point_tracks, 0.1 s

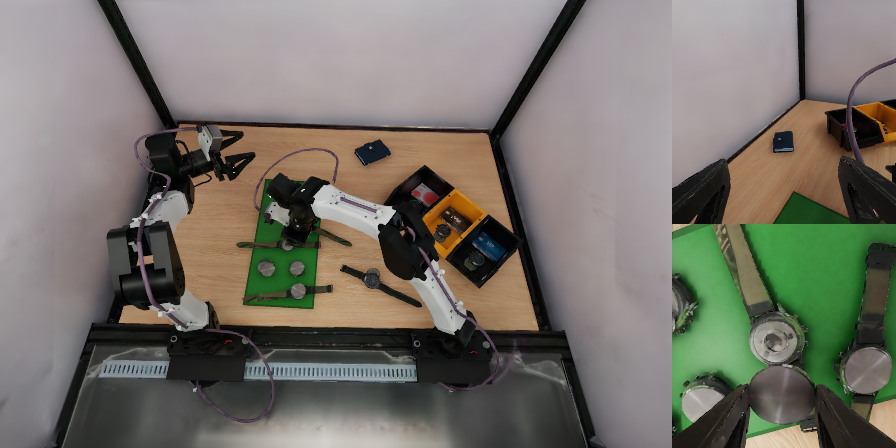R -114 36 1024, -24 42 88, 34 -81 48, 39. L -220 -188 884, 87 -41 28, 49 80 -35, 65. Camera 972, 3 -50 -87
0: (301.8, 218.1, 0.919)
1: (290.8, 245.6, 1.010)
2: (299.1, 228.3, 1.039)
10: (195.6, 163.7, 0.850)
11: (251.7, 158.8, 0.869)
12: (237.4, 133.1, 0.899)

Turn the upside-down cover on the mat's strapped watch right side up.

0: (303.5, 219.3, 0.920)
1: (295.1, 247.1, 1.012)
2: (302.2, 231.1, 1.038)
10: (195.6, 163.6, 0.847)
11: (251.9, 158.6, 0.865)
12: (237.4, 132.6, 0.895)
